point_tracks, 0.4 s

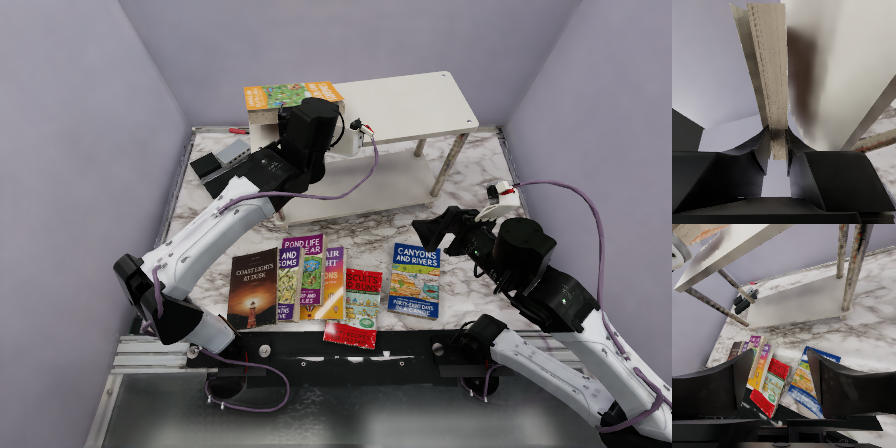R 209 -2 655, -38 -63 67, 88 -3 47, 87. L -93 -222 640, -6 -71 70, -3 70 71, 20. Camera 851, 0 -49 -87
0: (476.5, 264.7, 0.574)
1: (417.3, 223.9, 0.629)
2: (455.0, 222.4, 0.680)
10: (287.3, 146.6, 0.556)
11: (290.6, 123.6, 0.654)
12: (289.2, 104.8, 0.625)

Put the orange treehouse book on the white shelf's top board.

0: (476.5, 264.7, 0.574)
1: (417.3, 223.8, 0.629)
2: (455.0, 222.4, 0.680)
10: (289.6, 149.7, 0.570)
11: (295.6, 131.8, 0.676)
12: (293.5, 106.5, 0.638)
